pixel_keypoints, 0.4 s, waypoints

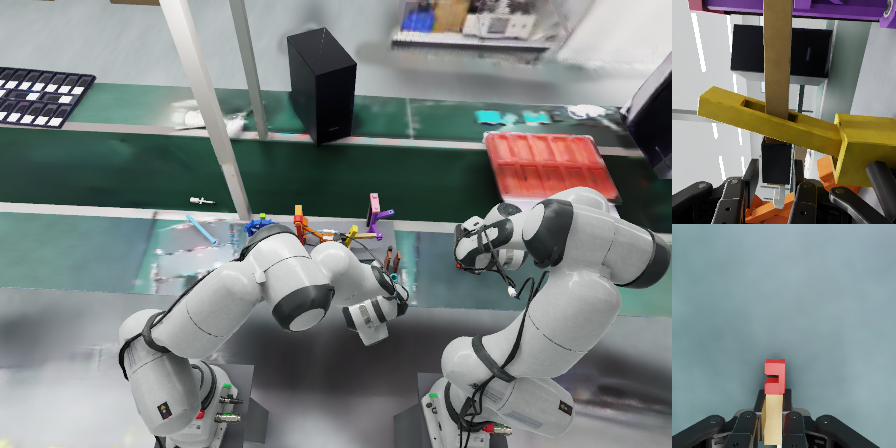R 464 149 1299, -3 52 85, 17 -84 52, 16. L 4 54 1237, -33 -82 47, 0 49 87, 33. Camera 1185, 2 -53 -85

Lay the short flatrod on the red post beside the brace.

R643540500631567503631559497 L520589463507545469507533460
